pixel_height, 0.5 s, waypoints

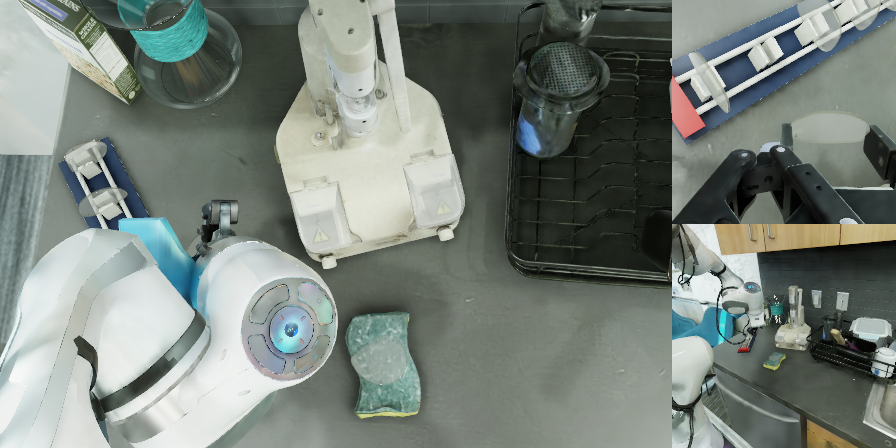R -221 791 224, -42 83 38, 8 -38 92, 57. Camera 888, -10 95 31, 99 10 0

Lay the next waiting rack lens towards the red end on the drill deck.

R258237114526433469460
